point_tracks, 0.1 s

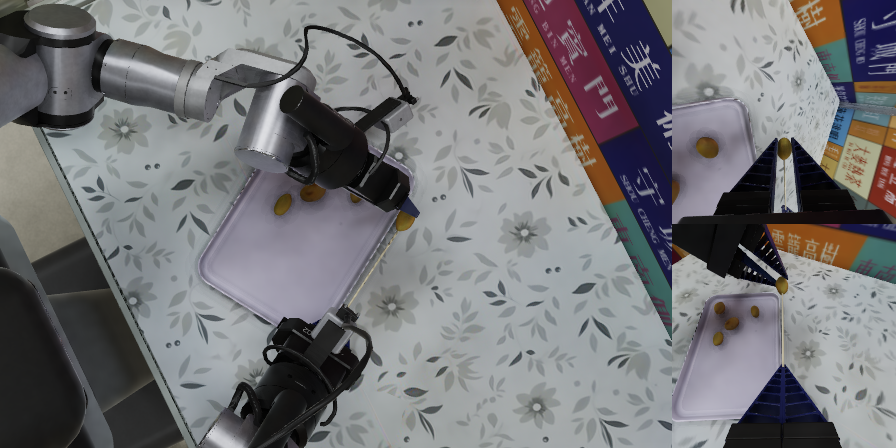R 12 123 1208, 39 -57 72, 84 55 -2, 2. L 102 -21 1209, 64 34 69, 59 36 -72, 22. Camera 1307, 1 -5 -100
0: (308.7, 372.5, 1.122)
1: (338.0, 308.1, 1.209)
2: (351.0, 316.7, 1.208)
10: (355.5, 175.4, 1.127)
11: (419.2, 213.8, 1.194)
12: (399.6, 203.4, 1.224)

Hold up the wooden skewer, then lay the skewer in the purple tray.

0: (308.6, 372.6, 1.122)
1: (338.4, 308.4, 1.209)
2: (350.5, 316.4, 1.208)
10: (361.4, 170.0, 1.128)
11: (422.3, 211.1, 1.197)
12: (403.3, 201.1, 1.226)
